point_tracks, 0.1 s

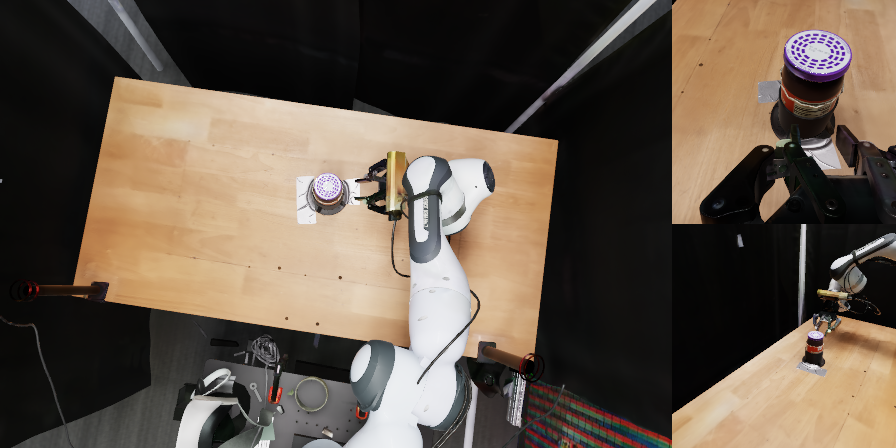R 60 -83 1497, -77 5 64, 3 -99 12, 40. Camera 1582, 0 -11 -99
0: (400.9, 185.8, 1.420)
1: (359.8, 202.2, 1.493)
2: (360.5, 178.2, 1.500)

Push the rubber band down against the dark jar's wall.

0: (401.2, 185.8, 1.417)
1: (360.2, 202.5, 1.491)
2: (360.9, 177.7, 1.498)
